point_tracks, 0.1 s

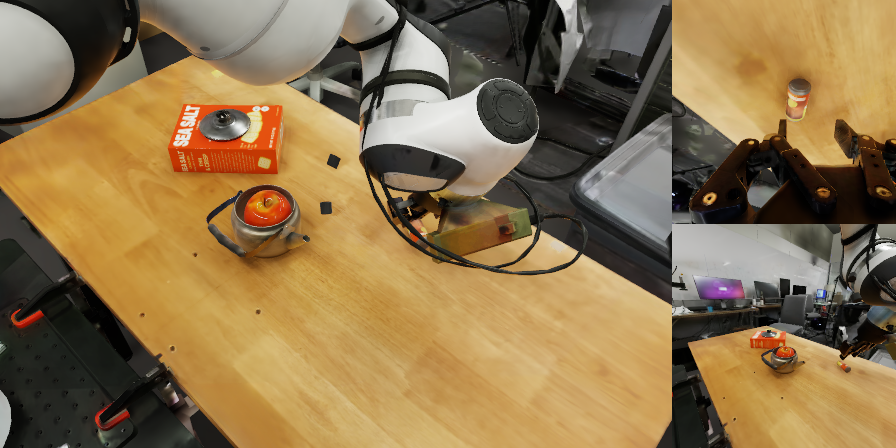R 131 -12 859, -10 30 95, -95 26 -18, 49. Camera 701, 0 -68 -74
0: (441.7, 188.7, 0.745)
1: (440.5, 210.7, 0.866)
2: (399.7, 222.1, 0.853)

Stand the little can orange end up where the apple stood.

0: (451.3, 208.8, 0.743)
1: (446.3, 215.9, 0.867)
2: (401.6, 225.5, 0.854)
